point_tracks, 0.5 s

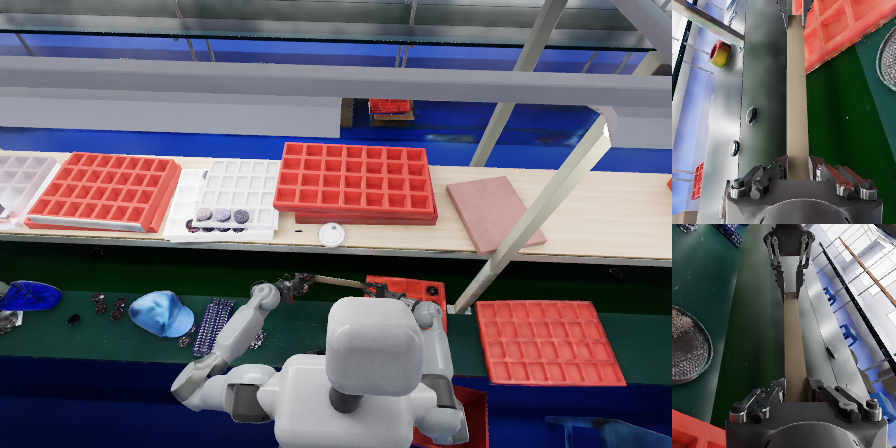R 110 263 1459, -76 -22 61, 11 -97 -22, 25. L -92 235 1480, 59 -12 80, -12 97 23, 25. Camera 1470, 1 -57 -82
0: (386.0, 295.9, 1.386)
1: (361.4, 290.8, 1.464)
2: (362.7, 281.0, 1.454)
10: (295.5, 285.8, 1.384)
11: (314.1, 283.4, 1.485)
12: (315.1, 273.7, 1.475)

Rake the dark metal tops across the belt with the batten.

0: (386.0, 295.9, 1.386)
1: (361.0, 293.9, 1.467)
2: (363.1, 277.9, 1.451)
10: (295.5, 285.8, 1.384)
11: (314.4, 280.7, 1.482)
12: (314.9, 276.4, 1.478)
